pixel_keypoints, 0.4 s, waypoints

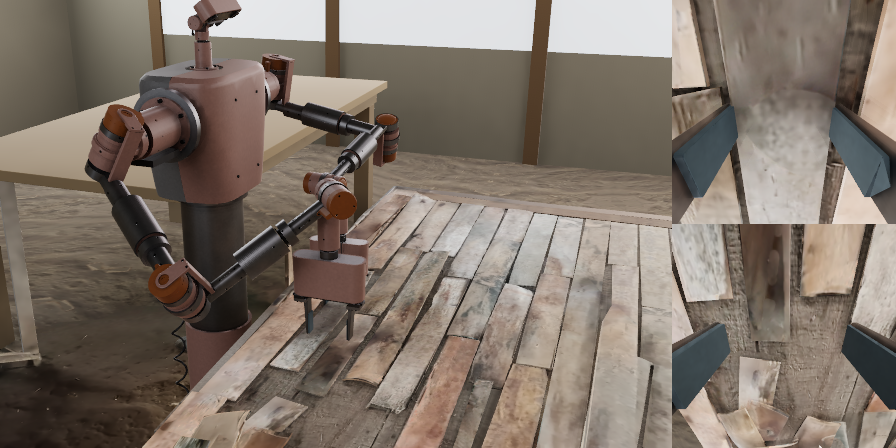R -13 212 1594, 0 94 34, 94 11 -32, 78. L 8 190 1965, 0 96 27, -94 -9 33, 60. Camera 864, 0 -94 -34

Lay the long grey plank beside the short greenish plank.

R493576501471652501516663502 L503548500496615497510618504
